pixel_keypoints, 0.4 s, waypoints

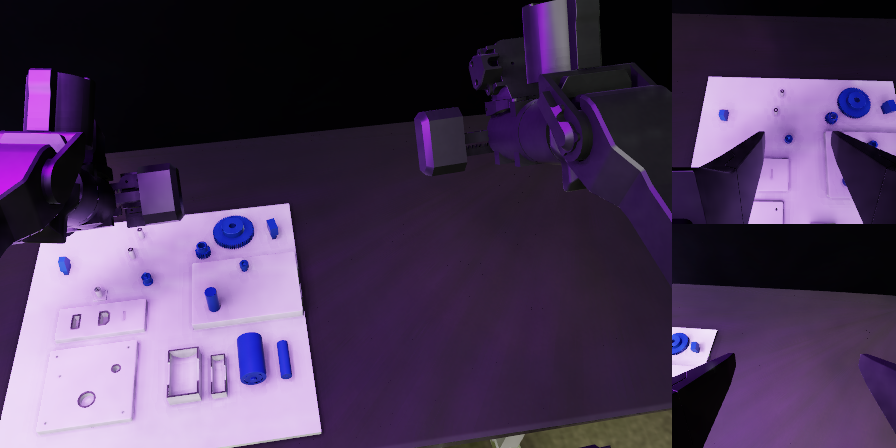R 160 -101 659, -18 -14 97, 97 -16 15, 85. L -266 -16 703, -10 7 99, 98 -14 11, 46. Camera 706, 0 -67 -75

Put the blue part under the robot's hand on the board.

L355432717394475677344484679
